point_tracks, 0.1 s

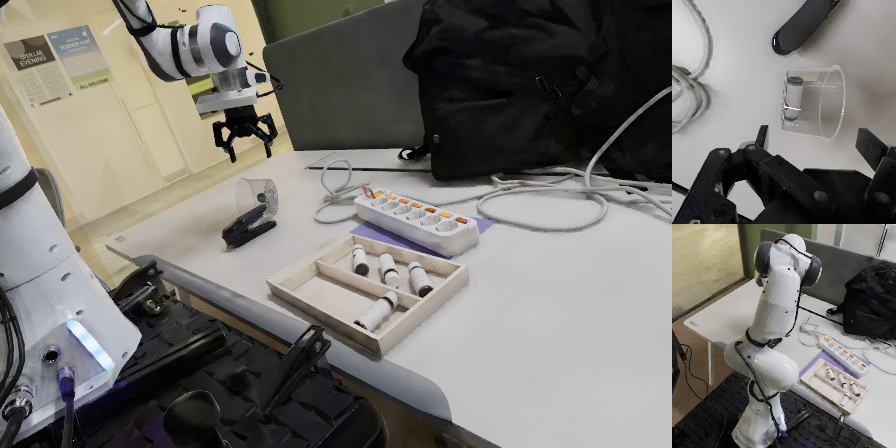R -208 -159 1103, 17 90 41, -98 12 16, 89. Camera 373, -29 -88 -38
0: (239.5, 111.8, 1.054)
1: (273.1, 157.0, 1.095)
2: (231.4, 163.1, 1.112)

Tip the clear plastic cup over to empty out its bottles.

0: (237.5, 120.6, 1.056)
1: (270.8, 165.8, 1.094)
2: (230.0, 170.9, 1.117)
